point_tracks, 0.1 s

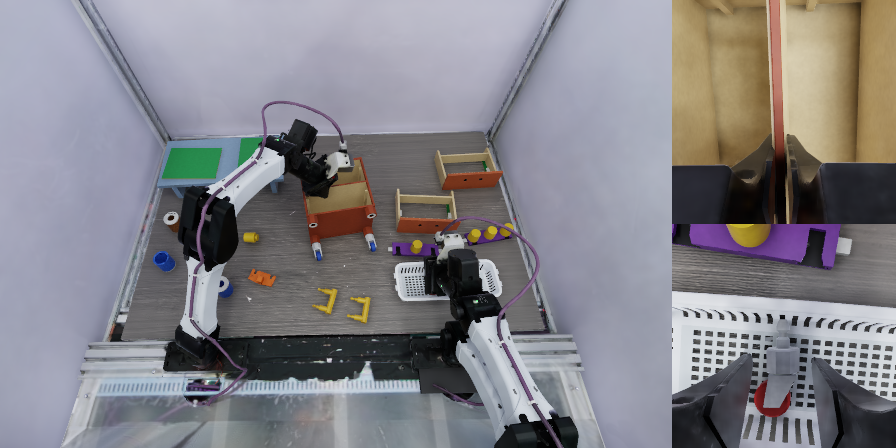R 265 140 943, -7 -26 96, 99 -11 5, 41. L -28 -90 1001, 63 29 72, 15 87 -47, 8. Camera 929, -1 -51 -86
0: (453.0, 296.9, 0.828)
1: (424.1, 277.5, 0.942)
2: (446.5, 274.9, 0.945)
10: (296.2, 176.0, 0.914)
11: (326.9, 196.3, 0.994)
12: (325.6, 188.3, 1.007)

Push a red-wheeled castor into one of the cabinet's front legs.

0: (451.9, 296.1, 0.835)
1: (423.2, 276.2, 0.948)
2: (445.5, 273.5, 0.952)
10: (295.4, 176.5, 0.916)
11: (325.5, 195.6, 0.999)
12: (324.5, 189.8, 1.008)
